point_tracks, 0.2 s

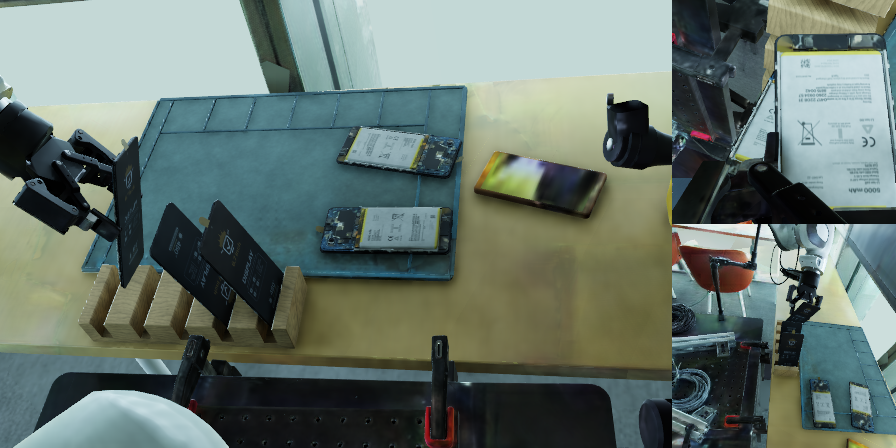R -238 -9 821, 76 59 28, 9 -52 85, 72. Camera 714, -19 -63 -75
0: (30.4, 150.2, 0.788)
1: (109.9, 237.8, 0.782)
2: (137.2, 195.9, 0.861)

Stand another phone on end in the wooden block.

0: (24.9, 178.0, 0.778)
1: (122.0, 242.3, 0.783)
2: (138.5, 212.1, 0.822)
